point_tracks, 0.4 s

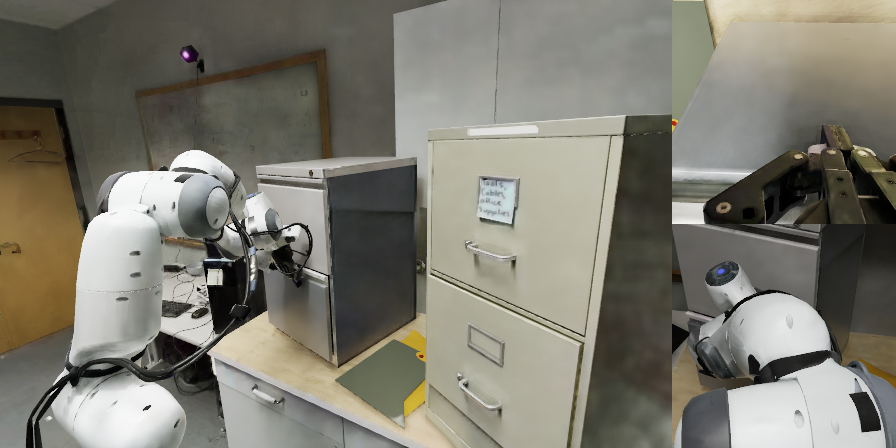R -131 199 1178, 34 82 46, -65 -14 74, 0. Camera 760, -5 -97 -24
0: (282.8, 255.3, 1.123)
1: (299.1, 283.5, 1.171)
2: (295.8, 282.0, 1.186)

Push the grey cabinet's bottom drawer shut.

0: (285.8, 255.6, 1.133)
1: (302.2, 283.1, 1.183)
2: (298.7, 281.6, 1.197)
